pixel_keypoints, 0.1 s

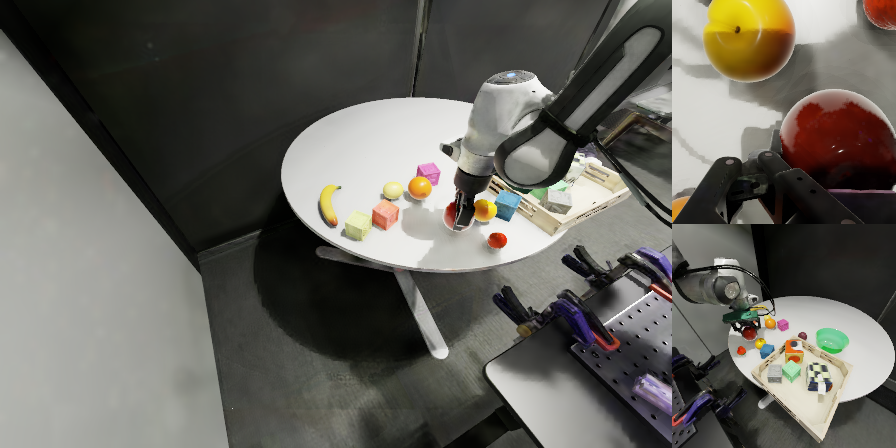R 317 -16 711, 7 67 74, -27 73 -63, 72. Camera 574, -8 -68 -73

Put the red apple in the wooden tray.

R654389394638445391638466422
